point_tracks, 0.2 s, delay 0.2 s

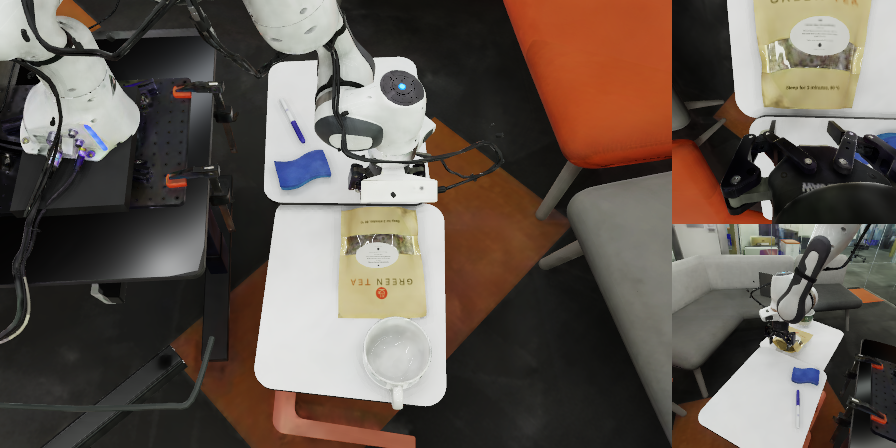R 99 -58 1209, 0 45 89, -100 1 -1, 88. Camera 1098, 0 -46 -89
0: (389.2, 164.3, 1.102)
1: (410.5, 195.8, 1.209)
2: (358.1, 196.2, 1.208)

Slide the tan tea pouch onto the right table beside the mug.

0: (389.4, 126.3, 1.017)
1: (412.0, 164.2, 1.124)
2: (355.8, 164.6, 1.123)
